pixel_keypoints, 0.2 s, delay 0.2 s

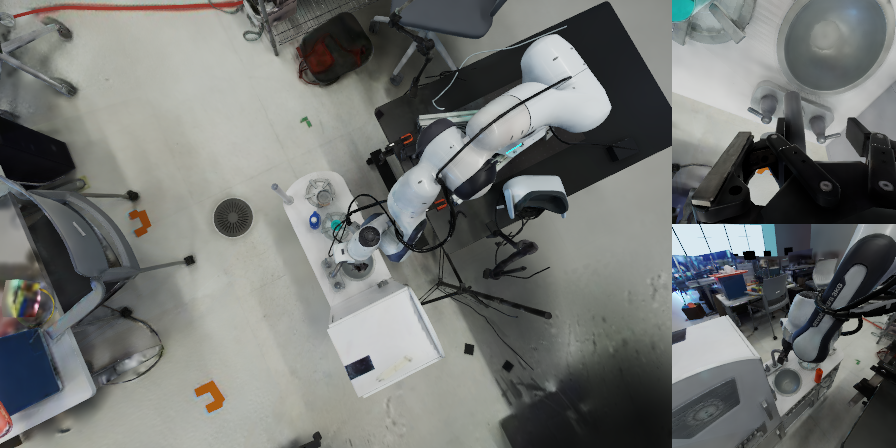R 42 161 1368, -18 35 92, 81 58 -7, 63. Camera 1511, 0 -9 -100

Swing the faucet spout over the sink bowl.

R522558496505555497522580496
